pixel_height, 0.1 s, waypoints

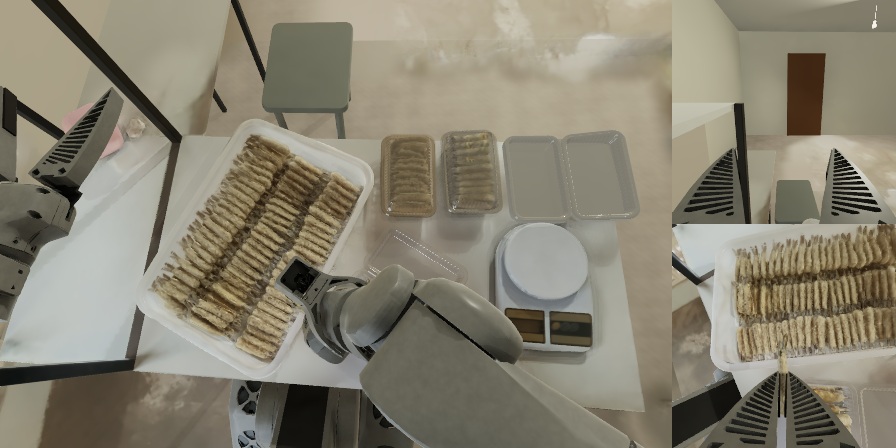R -84 616 41, -34 93 9, 56 13 82, 7. L -335 329 256, 8 11 99, 100 0 -8, 119. Base. Camera 755, -8 95 30, 100 8 0

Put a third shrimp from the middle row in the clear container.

R333311139502500499498 L060100426500500500500 B499500500
